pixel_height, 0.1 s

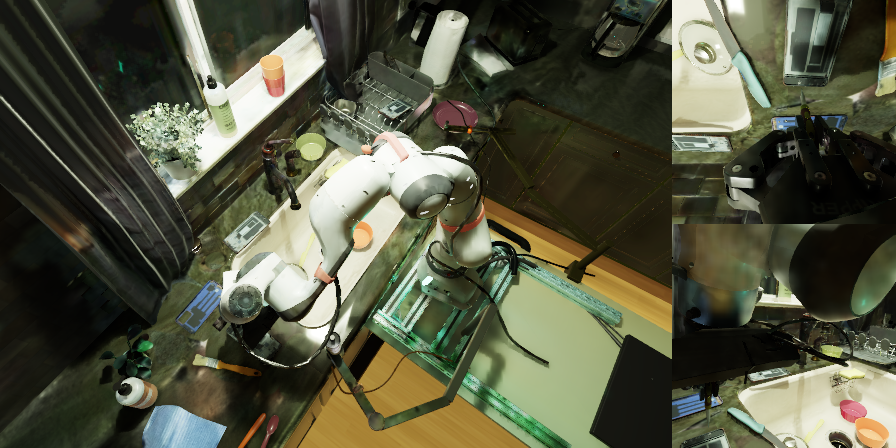R -301 1074 362, -33 91 25, -59 1 -81, 19. Camera 1182, 0 85 52, 100 0 0

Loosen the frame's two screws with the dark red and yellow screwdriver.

R231310106500500500481
